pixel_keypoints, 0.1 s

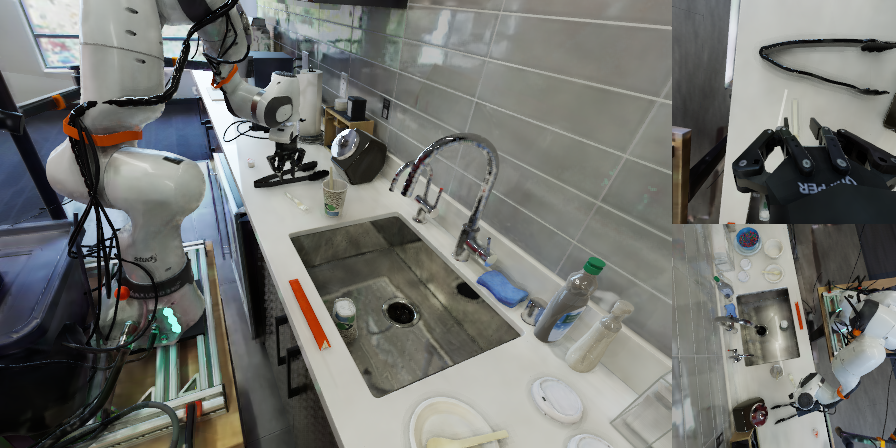R -174 -170 1165, -9 75 66, 81 -33 48, 43. Camera 803, 6 -82 -57

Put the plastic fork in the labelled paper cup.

R452387519446436513459431510
